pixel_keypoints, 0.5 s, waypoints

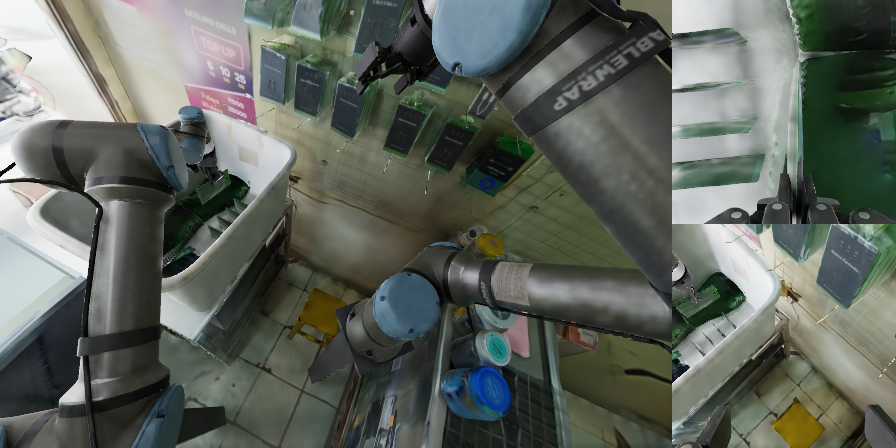R 85 -272 503, -36 13 92, 90 -21 38, 88. L -520 -179 1046, -18 58 79, -85 -50 17, 9. Camera 663, 19 -58 -80

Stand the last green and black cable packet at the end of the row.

L391403505396433509397437507
